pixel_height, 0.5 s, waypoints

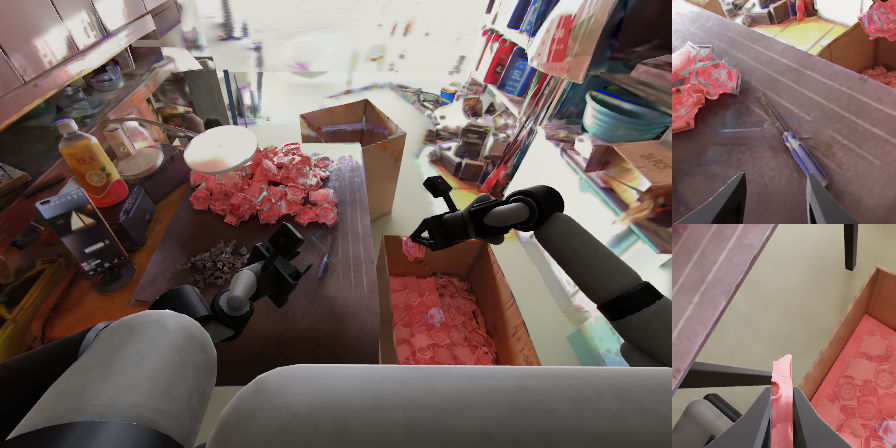R 183 498 441, -52 75 41, 81 27 52, 10. L -64 474 356, 56 43 71, 69 22 -69, 33. Base. Camera 928, 1 72 69, 100 -1 0

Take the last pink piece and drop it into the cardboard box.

R424249384504507490490 L303260456495493501501 B500500500
